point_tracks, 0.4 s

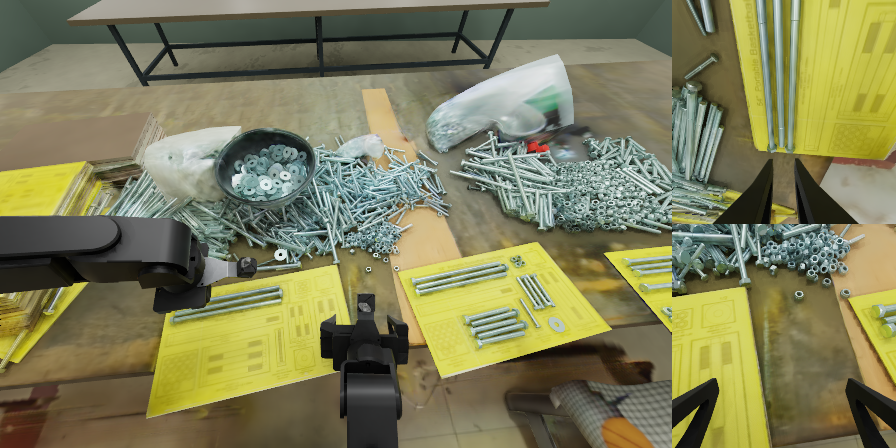R 50 186 489, 4 -22 97, 100 0 -4, 99. L -247 123 455, -19 53 82, 20 84 -50, 16. Camera 557, -1 -60 -80
0: (366.5, 369.4, 0.372)
1: (330.8, 320.5, 0.492)
2: (393.2, 321.4, 0.486)
10: (176.2, 266.5, 0.356)
11: (197.1, 303.0, 0.447)
12: (198.6, 283.3, 0.464)

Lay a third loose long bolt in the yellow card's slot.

10: (163.8, 268.6, 0.348)
11: (187.2, 305.9, 0.437)
12: (189.4, 285.9, 0.455)
